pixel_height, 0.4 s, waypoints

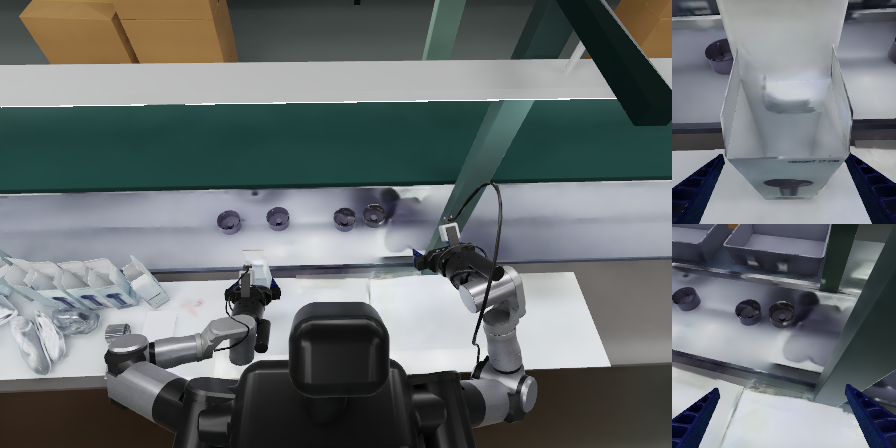R 286 976 550, -26 59 77, 95 2 30, 103. L -240 1180 533, -4 51 86, 100 1 4, 103. Camera 1321, 1 84 54, 100 -2 0

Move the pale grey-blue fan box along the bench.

L257277163466500498501
